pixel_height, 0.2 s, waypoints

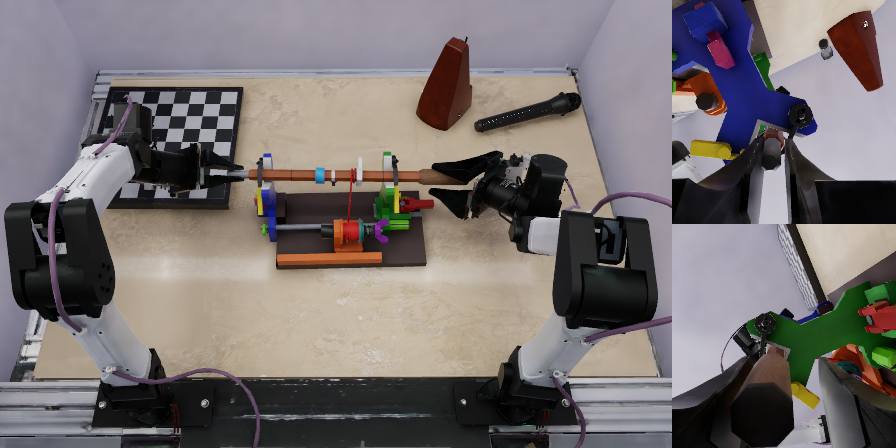R 182 832 542, -71 27 65, -1 92 -40, 50. L -192 815 542, 71 65 28, 2 -41 91, 14. Camera 957, -1 88 48, 100 1 0

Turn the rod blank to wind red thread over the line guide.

R443174140539500500499 L236180138463497501486
